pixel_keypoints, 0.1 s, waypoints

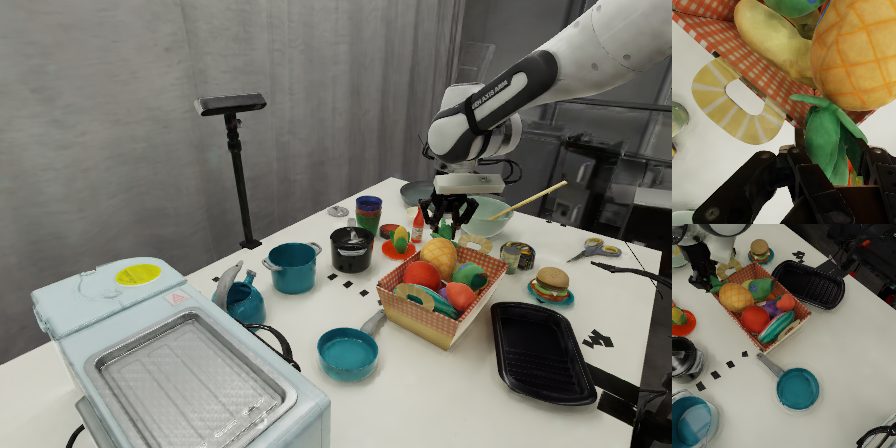R 262 25 928, 0 89 45, -100 1 -2, 39. Camera 563, 1 -89 -46

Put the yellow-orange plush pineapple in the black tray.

R614448500611516500603515501
